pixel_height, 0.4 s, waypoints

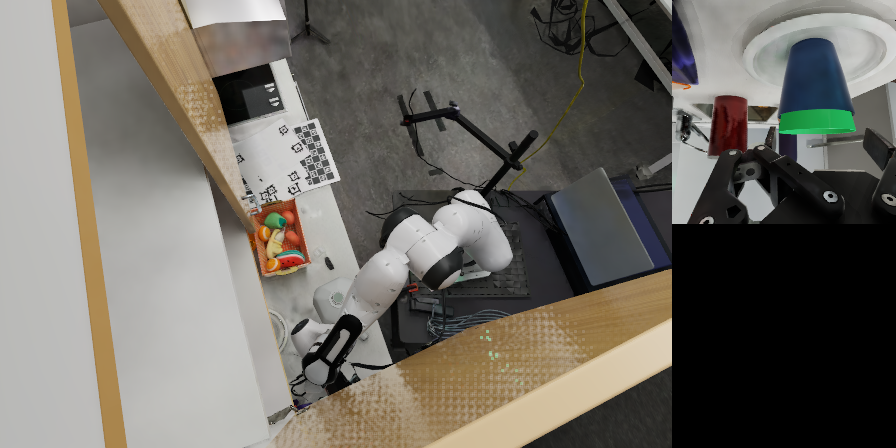R 56 1373 -138, 48 50 -72, 84 -2 54, 87. Camera 1474, 0 94 33, 100 0 0

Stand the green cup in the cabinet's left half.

R357419094498499502501
